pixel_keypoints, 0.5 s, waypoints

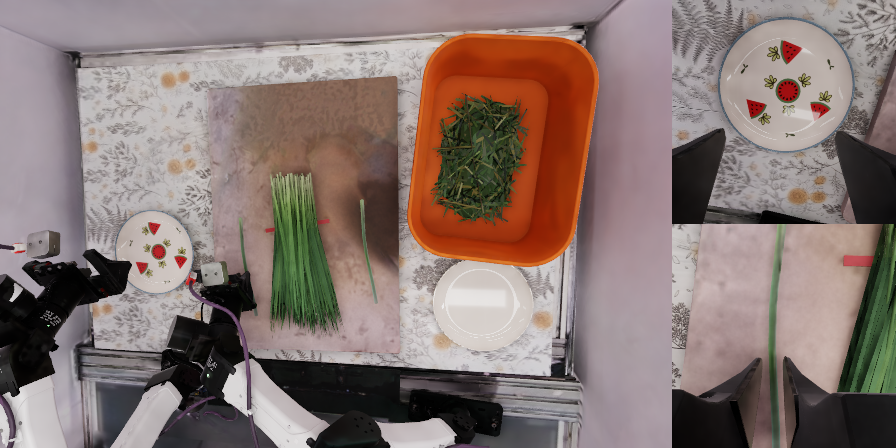R -213 113 875, -1 -76 64, 98 -15 -16, 19. L -468 85 785, 1 -61 79, 97 -19 -16, 87. Camera 872, -15 8 -99

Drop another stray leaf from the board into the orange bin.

R403642530403574531421571527 L238632500295556499247569501
